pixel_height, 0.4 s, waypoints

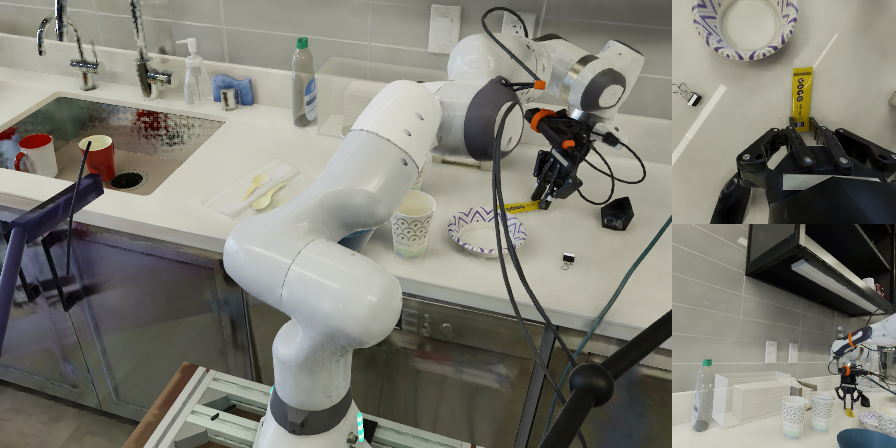R 432 776 1159, -33 94 -9, -27 0 96, 30. Camera 790, 0 58 81, 100 1 0

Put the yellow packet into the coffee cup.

R535182063500500501470
